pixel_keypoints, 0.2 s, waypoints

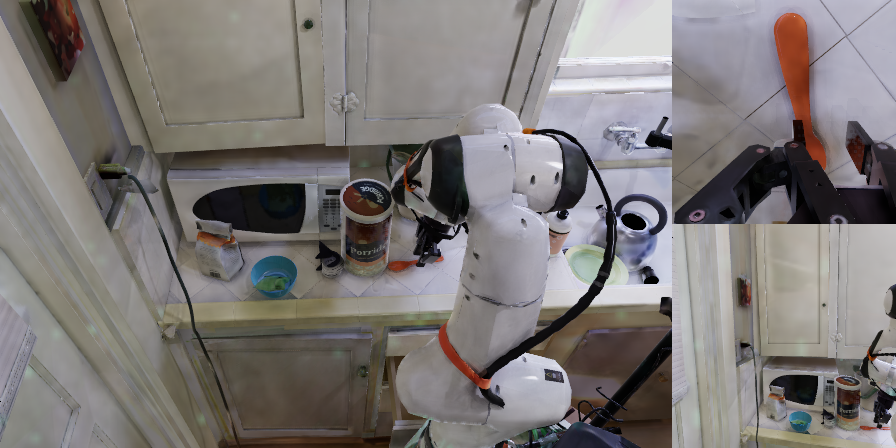R 221 89 1333, -21 70 69, 7 71 -70, 37. Camera 1077, 0 -68 -73

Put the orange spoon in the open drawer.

R595508516577539518582566515
